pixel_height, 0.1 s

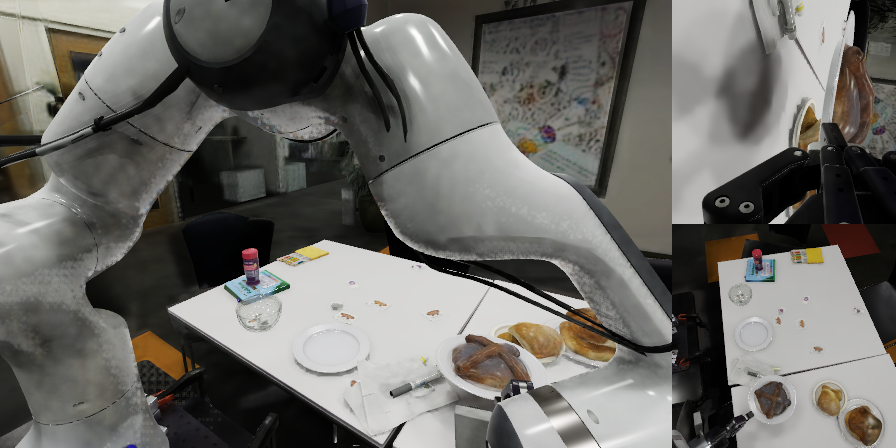R 248 425 412, 15 36 92, 5 -93 36, 1. Camera 534, -1 29 96, 100 3 0

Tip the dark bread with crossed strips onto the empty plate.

R473378123498471501499
